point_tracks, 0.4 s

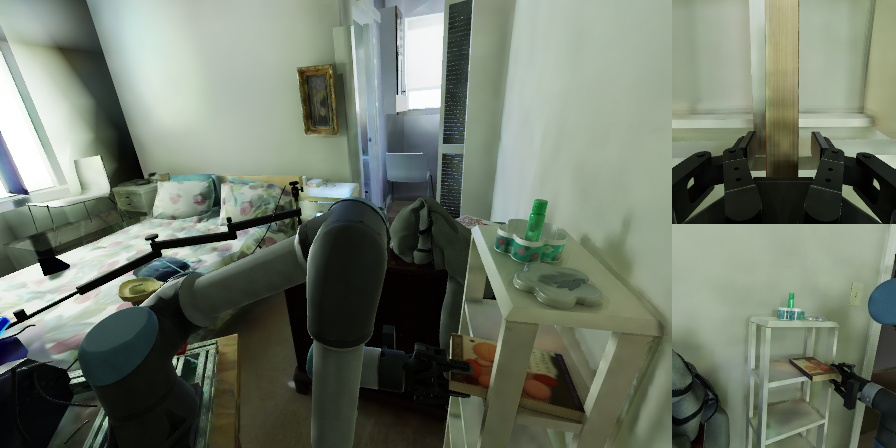R 239 294 578, 96 1 -26, -9 -92 -37, 49. Camera 562, -9 -92 -37
0: (397.7, 370.7, 0.610)
1: (461.1, 392.7, 0.591)
2: (463.5, 366.0, 0.565)

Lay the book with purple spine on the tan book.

0: (398.9, 370.7, 0.609)
1: (463.3, 383.3, 0.581)
2: (464.0, 375.5, 0.573)
